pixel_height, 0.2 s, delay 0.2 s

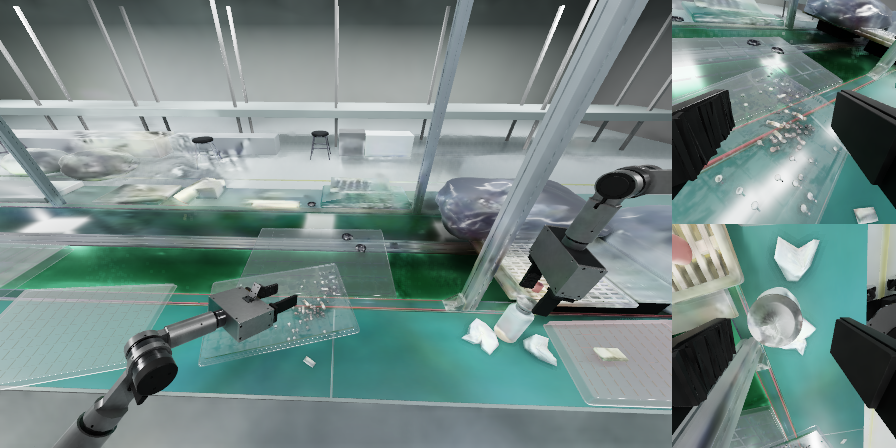R 488 461 362, 0 100 0, -28 0 -96, 72. L -144 514 404, 63 39 67, 77 -18 -61, 72. Base. Camera 639, 0 57 82, 100 0 0

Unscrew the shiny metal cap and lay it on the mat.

R532297169500500500500 L282295125500500500499
